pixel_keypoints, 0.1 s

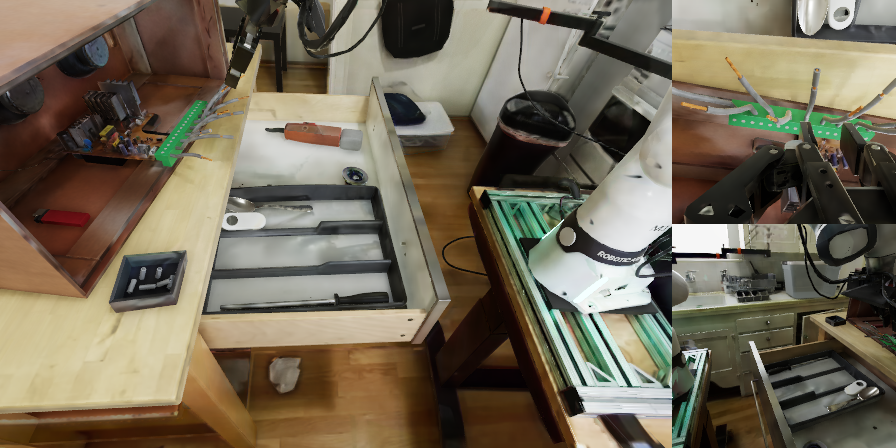R -186 -267 588, -52 61 60, 11 74 -66, 27. Camera 414, 6 -67 -74

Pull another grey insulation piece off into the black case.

R426209537402292535401312531
